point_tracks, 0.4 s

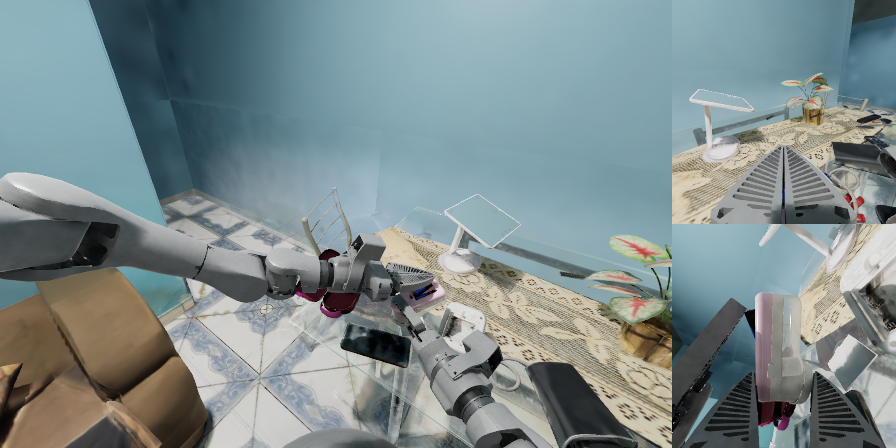R 162 212 647, -23 -29 93, 41 83 36, 73. L 214 125 626, 95 9 30, 21 50 -84, 0. Base. Camera 604, 1 -87 -50
0: (431.7, 348.7, 0.536)
1: (397.2, 298.3, 0.630)
2: (409.8, 326.2, 0.664)
10: (381.8, 276.1, 0.590)
11: (430.8, 281.0, 0.617)
12: (426.5, 275.2, 0.634)
base: (0.000, 0.000, 0.000)

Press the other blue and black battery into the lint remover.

0: (431.8, 348.9, 0.536)
1: (399.6, 303.7, 0.637)
2: (407.7, 321.5, 0.659)
10: (381.1, 279.6, 0.595)
11: (429.7, 284.3, 0.623)
12: (425.4, 278.5, 0.639)
